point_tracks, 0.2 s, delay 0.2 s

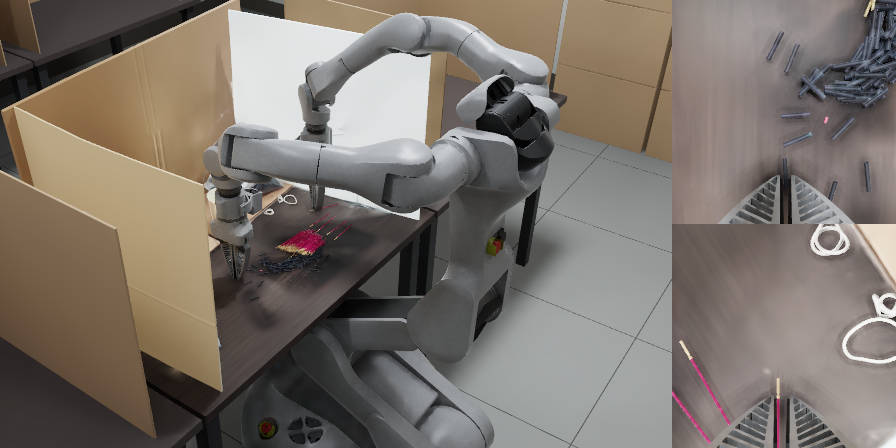R -54 -53 2230, 0 83 56, -38 -52 76, 8. L -243 122 1974, 1 82 57, 83 31 -46, 4. Camera 1230, 0 -83 -56
0: (316.3, 167.9, 2.162)
1: (318.6, 207.6, 2.219)
2: (314.9, 202.6, 2.240)
10: (234.0, 233.6, 1.906)
11: (241.5, 275.0, 1.969)
12: (233.9, 271.7, 1.980)

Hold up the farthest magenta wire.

0: (316.4, 168.0, 2.162)
1: (318.4, 207.3, 2.221)
2: (315.3, 203.2, 2.239)
10: (234.0, 233.7, 1.907)
11: (240.9, 274.7, 1.970)
12: (234.7, 272.0, 1.980)
